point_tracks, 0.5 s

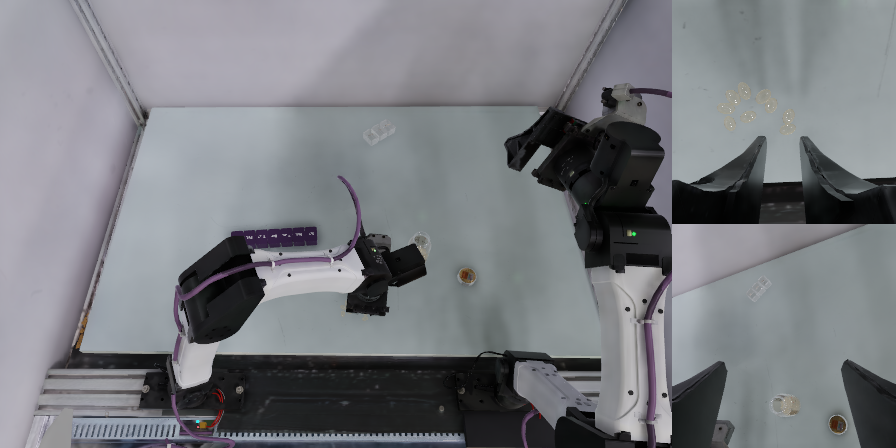R 318 -119 740, -4 -65 76, 93 26 27, 85. L 60 175 967, 2 23 97, 99 10 -5, 24. Camera 963, -1 -51 -86
0: (567.5, 195.2, 0.649)
1: (508.8, 139.3, 0.726)
2: (562.5, 159.2, 0.754)
10: (367.5, 304.6, 0.850)
11: (375.4, 309.3, 0.966)
12: (354.3, 306.9, 0.968)

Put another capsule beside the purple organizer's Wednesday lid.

0: (567.6, 195.1, 0.649)
1: (508.9, 139.3, 0.725)
2: (562.6, 159.1, 0.754)
10: (368.2, 308.8, 0.862)
11: (376.4, 313.0, 0.978)
12: (355.5, 310.6, 0.980)
